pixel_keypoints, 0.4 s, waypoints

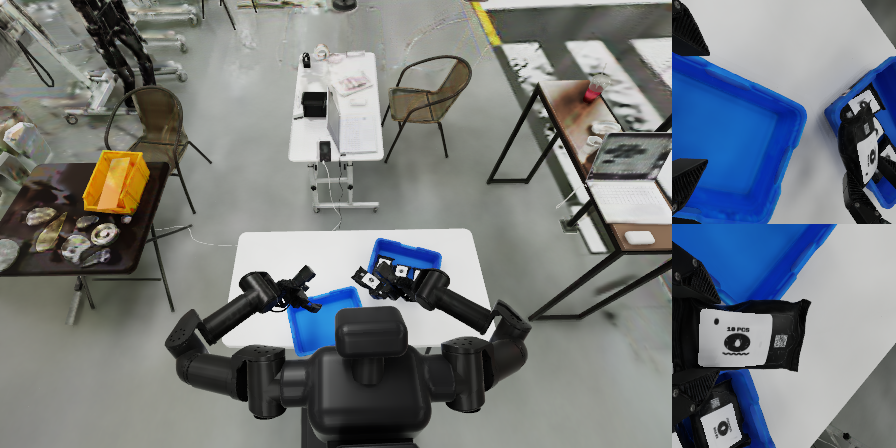R 164 257 1447, -42 10 90, 61 -71 37, 59. L -86 295 1392, 47 26 84, 57 64 -51, 88. Camera 1540, -2 -54 -84

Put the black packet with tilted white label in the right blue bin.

R563593506546590517553582504 L456612511479625516462606510
